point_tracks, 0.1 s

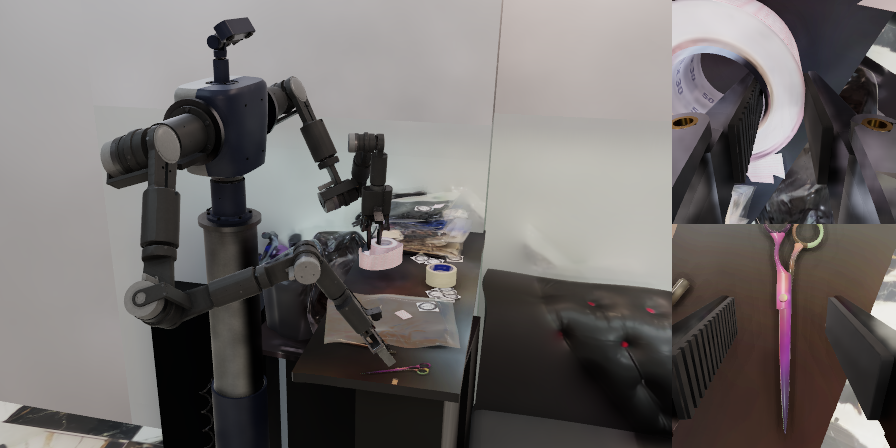R 120 310 1618, 56 74 38, 18 34 -92, 48. L 117 62 2116, -3 88 48, -99 5 -16, 22. Camera 892, 0 -94 -34
0: (359.1, 319.9, 1.572)
1: (383.2, 347.3, 1.649)
2: (390.3, 362.1, 1.586)
10: (375.9, 209.6, 2.059)
11: (367.1, 244.3, 2.113)
12: (380.2, 243.5, 2.119)

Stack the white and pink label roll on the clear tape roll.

0: (358.9, 320.1, 1.572)
1: (383.0, 347.1, 1.651)
2: (390.4, 362.5, 1.585)
10: (377.5, 209.4, 2.056)
11: (369.7, 244.1, 2.110)
12: (380.9, 243.5, 2.116)
